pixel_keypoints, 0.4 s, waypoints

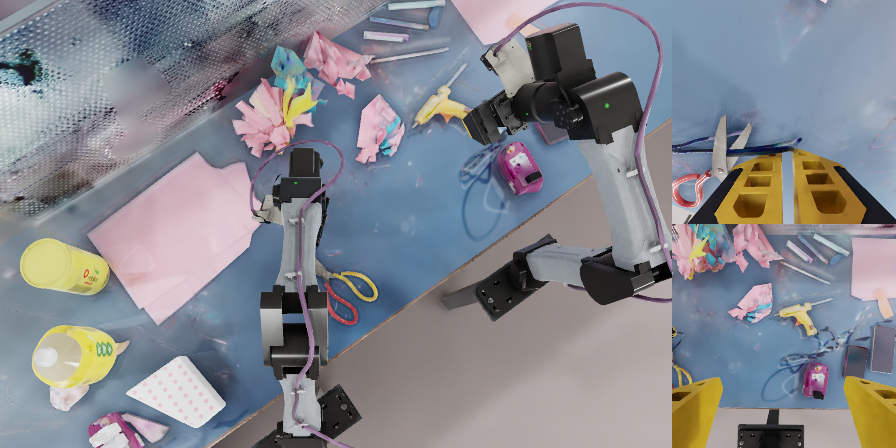R 265 -198 911, -28 -19 94, 81 -57 12, 93. L -55 12 1150, 1 25 97, 26 -94 24, 4. Camera 1167, 0 -20 -98

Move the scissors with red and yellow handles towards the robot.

L463480511468495510466507511
